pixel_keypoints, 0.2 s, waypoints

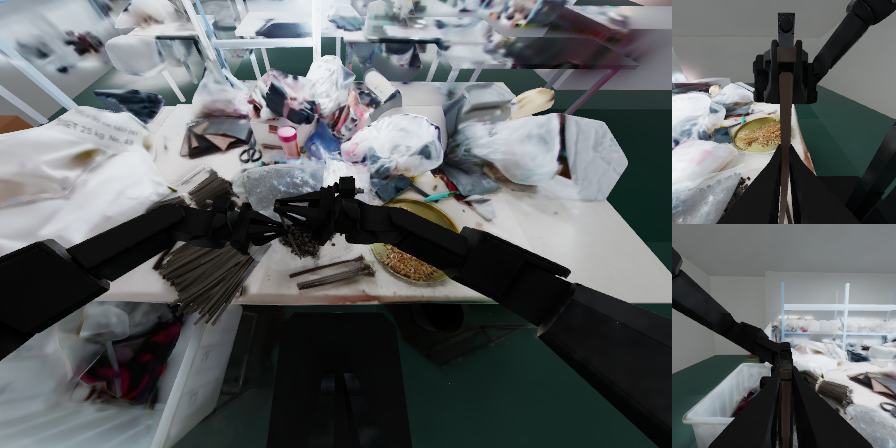R -97 -31 335, -94 -18 -29, 2 -87 49, 12. L -113 12 410, 100 1 0, -1 87 -49, 8. Base. Camera 639, 1 -49 -87

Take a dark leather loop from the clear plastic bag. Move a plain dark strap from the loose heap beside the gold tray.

R508496523446486535448472517 L394507501448514504450502496 B500500500
